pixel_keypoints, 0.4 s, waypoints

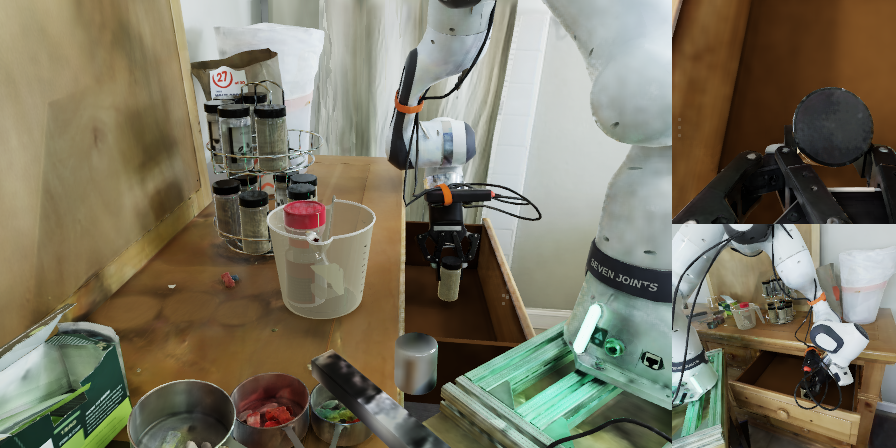R 246 112 1095, 1 99 -17, -100 1 -1, 43. Camera 348, 0 -92 -38

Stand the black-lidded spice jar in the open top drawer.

R606507513613587512602587512
